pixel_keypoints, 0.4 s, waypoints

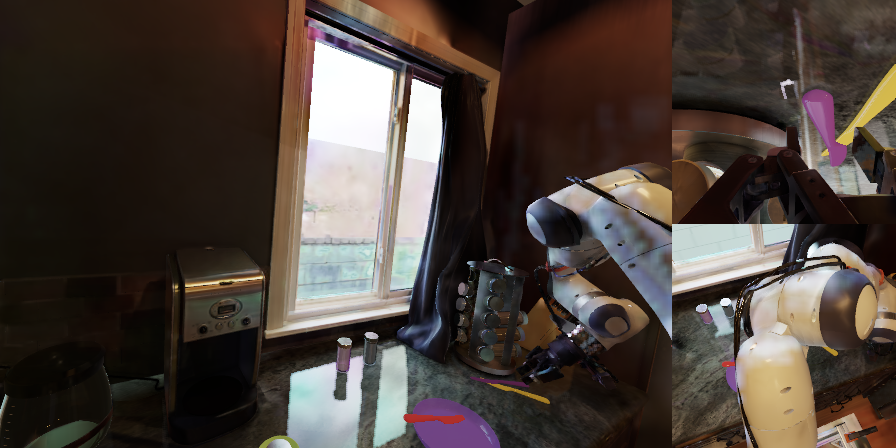R 577 464 819, -68 68 28, -34 4 -94, 45. Camera 528, 8 -99 -10

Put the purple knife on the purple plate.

R721705504682727500688745510
